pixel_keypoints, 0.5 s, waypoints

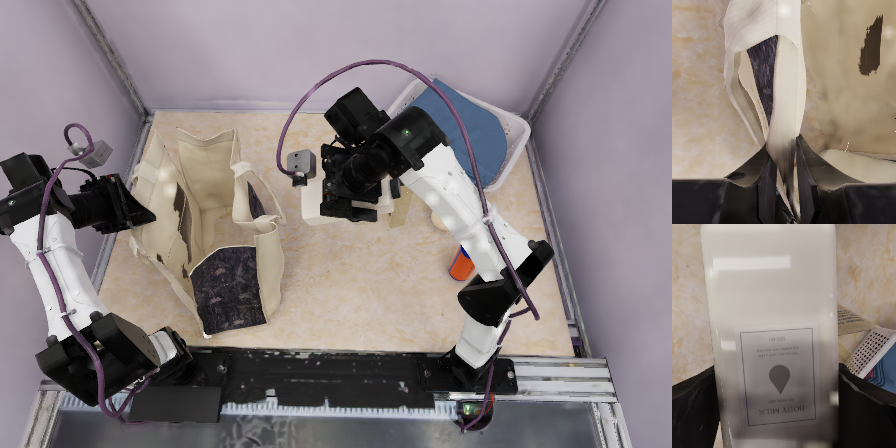R 30 -48 780, -40 27 88, -1 -96 29, 75. L -371 -17 825, 39 -23 89, 89 -13 -43, 13. Camera 965, -1 -48 -88

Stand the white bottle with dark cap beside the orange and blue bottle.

R566471611574515614565479598 L255508500314485504307488498
